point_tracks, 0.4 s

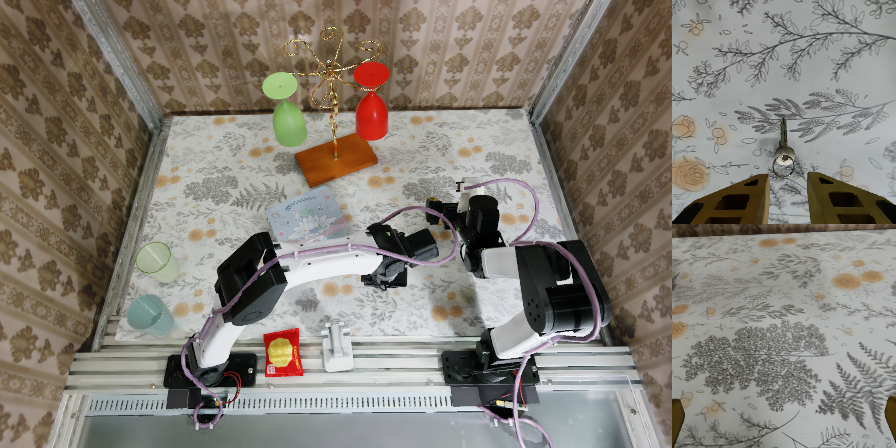R 296 -59 1018, -6 -56 82, 100 -4 4, 100. L 103 121 946, 4 26 96, 100 5 -6, 17. Camera 938, -3 -49 -87
0: (470.5, 227.9, 0.919)
1: (430.9, 201.4, 1.015)
2: (478.4, 199.6, 1.020)
10: (384.3, 268.1, 0.831)
11: (388.4, 276.6, 0.945)
12: (372.6, 275.6, 0.947)

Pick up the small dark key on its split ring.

0: (470.5, 227.9, 0.919)
1: (430.9, 201.4, 1.015)
2: (478.4, 199.5, 1.020)
10: (383.4, 267.4, 0.835)
11: (387.2, 276.3, 0.950)
12: (371.6, 275.3, 0.952)
